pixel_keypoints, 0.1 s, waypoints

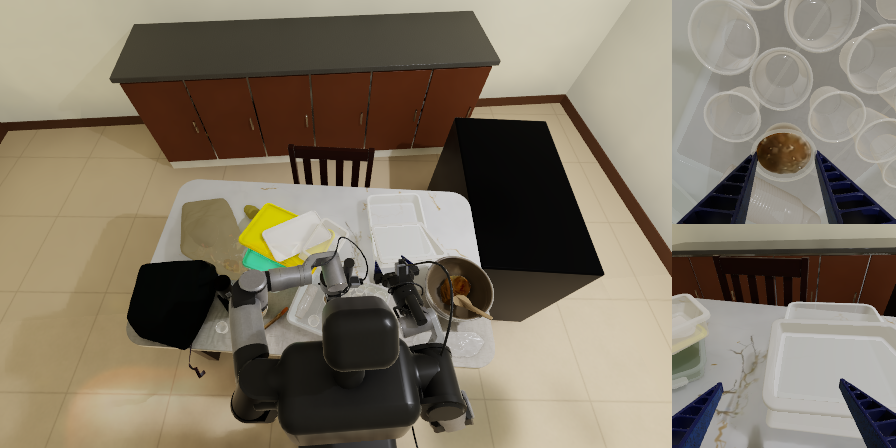R 206 138 1270, -23 -68 70, 97 -18 14, 103. L -22 296 1315, 0 52 86, 24 83 -50, 52. Camera 1330, 0 -52 -85

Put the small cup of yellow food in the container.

L494598507497624509492602504
